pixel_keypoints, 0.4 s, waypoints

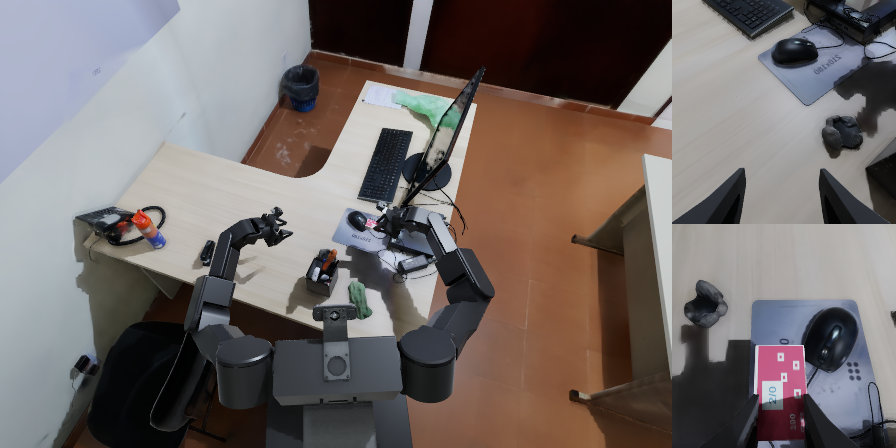R 152 7 1405, -66 14 74, 38 -78 50, 26. L -175 16 1371, 70 -5 71, 50 74 -45, 47. Camera 1321, -1 -54 -84

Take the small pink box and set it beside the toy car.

R539481515513507502513495500 L456492529487515510483489518
